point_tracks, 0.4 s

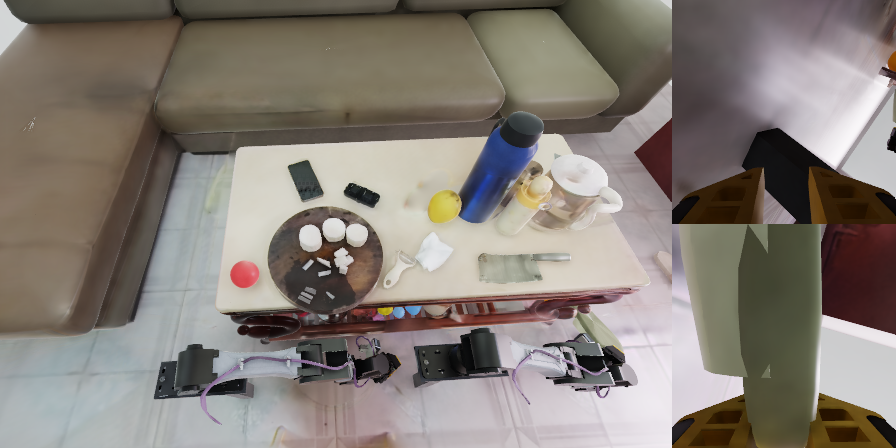R 914 426 1056, 80 -24 55, 19 -77 -61, 16. L 209 499 1124, 78 18 60, 48 -78 -39, 19. Camera 1290, 0 -53 -85
0: (599.5, 370.6, 0.990)
1: (608.4, 355.6, 1.067)
2: (616.2, 349.9, 1.045)
10: (371.2, 368.8, 1.051)
11: (398.5, 362.3, 1.116)
12: (392.4, 369.0, 1.131)

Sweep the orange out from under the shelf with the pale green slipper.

0: (606.1, 386.3, 0.962)
1: (613.5, 372.6, 1.040)
2: (619.0, 369.7, 1.029)
10: (371.2, 368.8, 1.051)
11: (398.5, 362.3, 1.116)
12: (392.5, 369.0, 1.131)
